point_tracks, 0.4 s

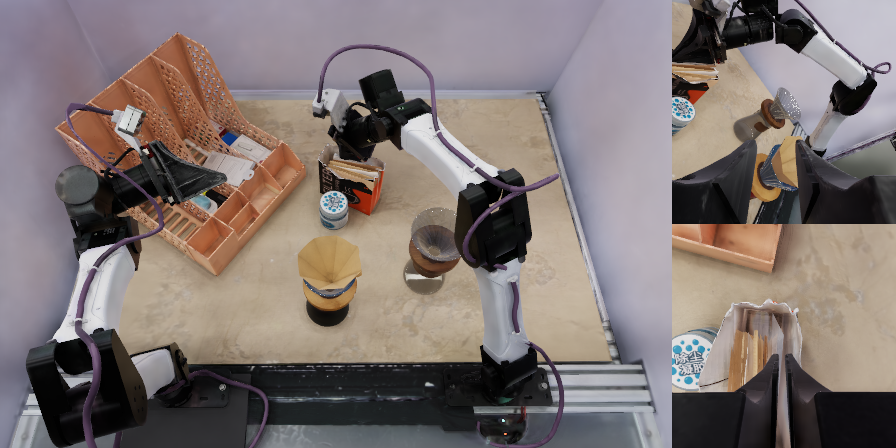R 16 -156 1036, -63 7 77, 35 -86 37, 6. L -195 -80 773, 88 -44 18, 26 13 -96, 34. Camera 966, 0 -48 -88
0: (381.8, 141.0, 0.943)
1: (341.1, 157.2, 1.032)
2: (345.2, 147.8, 1.041)
10: (146.2, 206.8, 0.752)
11: (216.6, 175.4, 0.747)
12: (216.1, 174.5, 0.799)

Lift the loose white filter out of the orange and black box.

0: (381.0, 141.6, 0.951)
1: (340.7, 158.0, 1.040)
2: (344.5, 149.2, 1.049)
10: (146.3, 206.9, 0.752)
11: (216.7, 175.5, 0.747)
12: (216.2, 174.6, 0.799)
